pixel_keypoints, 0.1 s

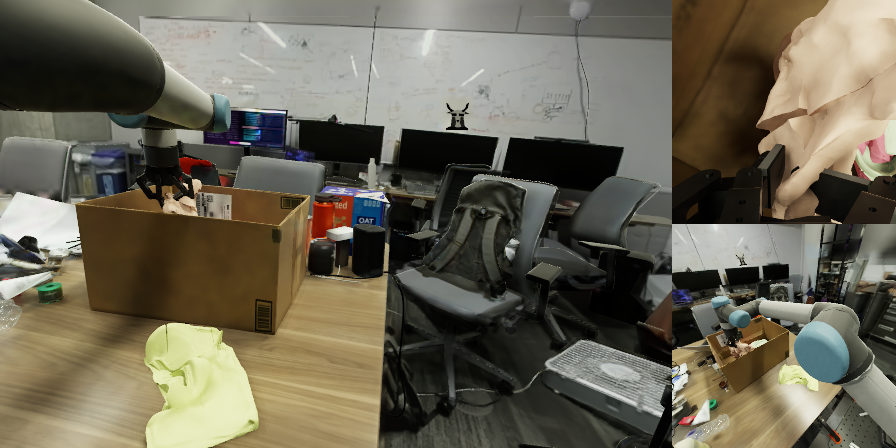R -435 -49 862, -8 92 38, 92 -8 39, 5. Camera 456, 7 -96 -26

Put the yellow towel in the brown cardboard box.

R327404499328473501336472497
